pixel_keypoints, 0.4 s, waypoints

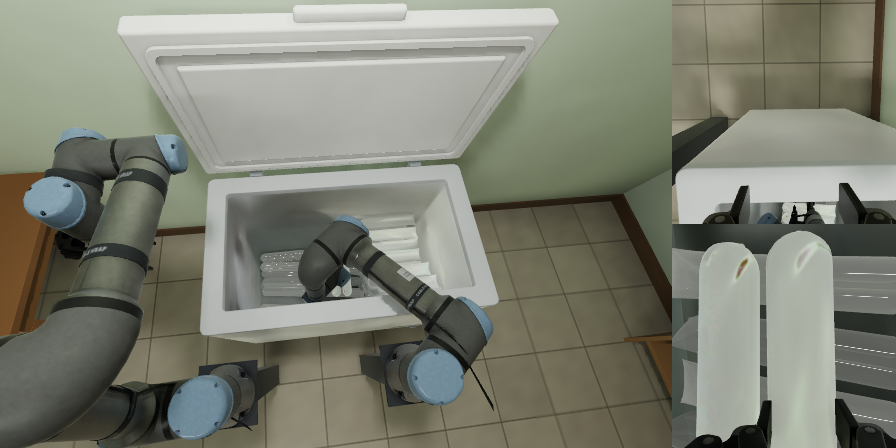R -14 248 1617, 20 36 91, -98 14 16, 45. L -473 81 784, -5 39 92, -10 -92 38, 64. Camera 1688, 5 -38 -92

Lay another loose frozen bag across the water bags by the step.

R492563501505570500490572502 L287524500317526498313570502
